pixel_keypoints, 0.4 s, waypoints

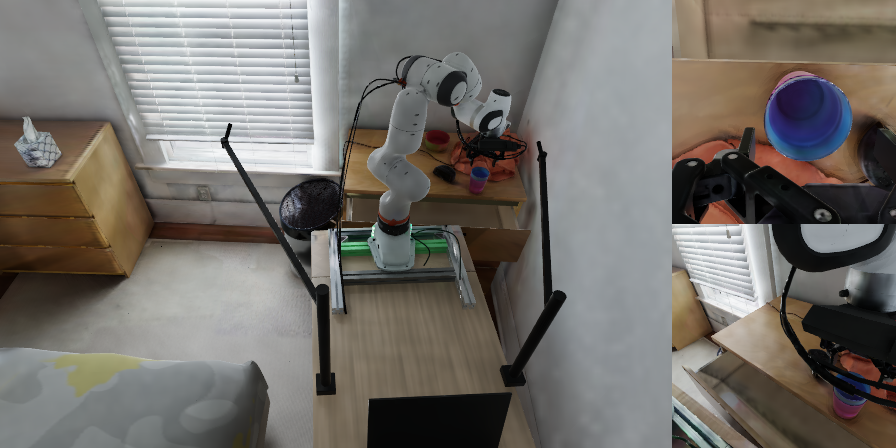R 619 -246 1910, 1 71 71, -100 -4 6, 89. Camera 1310, 0 -71 -71

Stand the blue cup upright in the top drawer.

R650391512655424514632423513
